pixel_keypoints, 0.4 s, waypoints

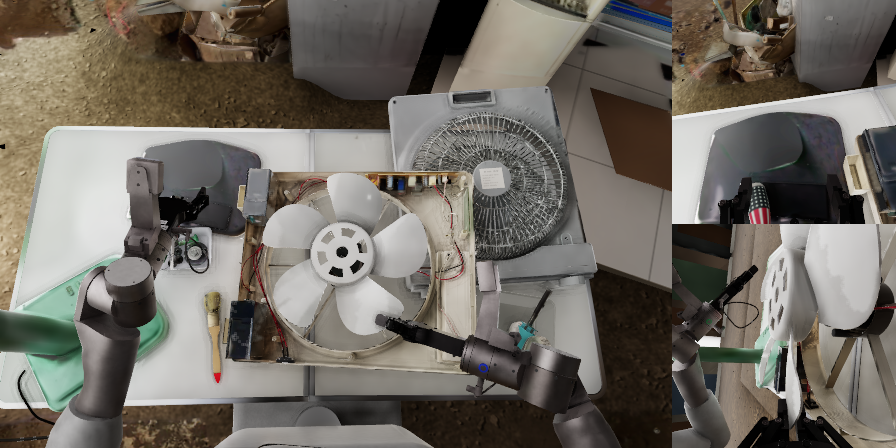R 76 159 771, -89 -23 40, 36 19 91, 6. L -285 -61 856, 4 -60 80, 99 12 4, 70. Camera 979, 4 -30 -95

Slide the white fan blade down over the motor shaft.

R614683515543647520546647512
